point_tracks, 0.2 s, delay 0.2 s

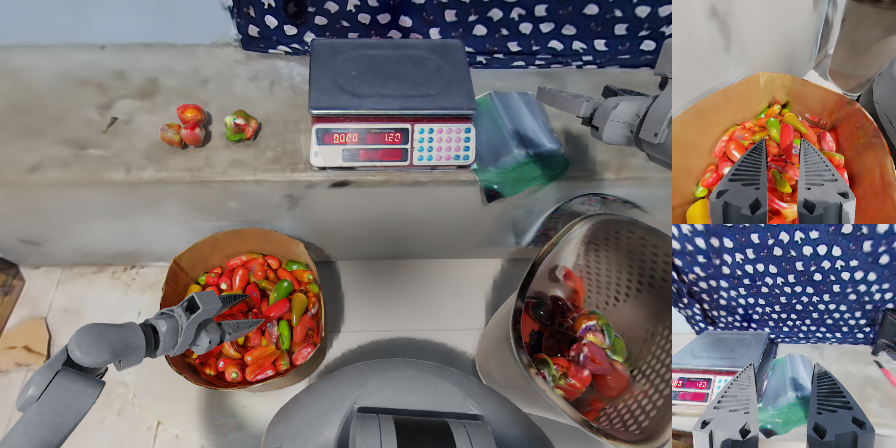R 388 -212 595, -6 -52 85, 100 -4 5, 101. L -197 198 839, 52 0 85, 59 72 -37, 59. Base. Camera 1117, 0 -46 -89
0: (630.8, 111.9, 0.492)
1: (539.4, 93.8, 0.592)
2: (611.5, 92.0, 0.597)
10: (206.8, 322.6, 0.737)
11: (258.9, 324.9, 0.825)
12: (241.5, 297.2, 0.854)
base: (0.000, 0.000, 0.000)

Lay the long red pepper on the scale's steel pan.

0: (630.9, 112.0, 0.492)
1: (539.0, 93.9, 0.592)
2: (612.1, 92.0, 0.598)
10: (206.5, 325.1, 0.745)
11: (258.1, 327.8, 0.832)
12: (241.6, 300.0, 0.862)
